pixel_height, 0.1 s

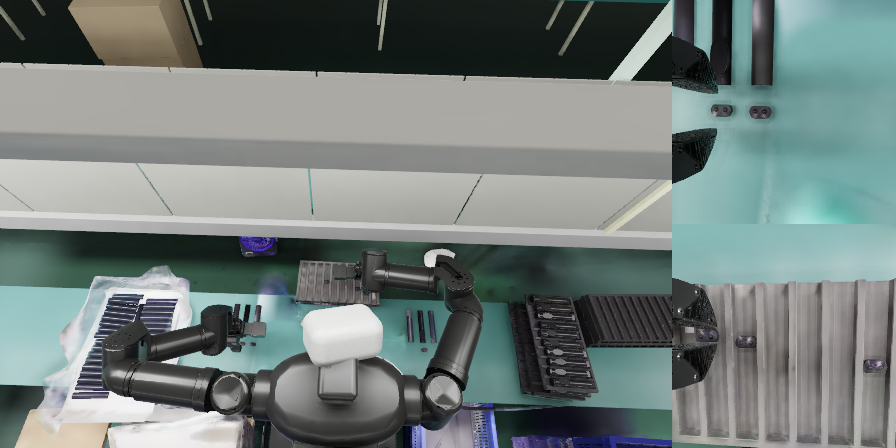R 131 1352 520, 1 99 10, 5 -10 99, 11. L -354 1403 322, 0 100 -1, -3 -1 -100, 32. Camera 1436, 1 85 52, 100 -1 0

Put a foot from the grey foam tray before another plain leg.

R366288090500500500489 L240342036500500500501
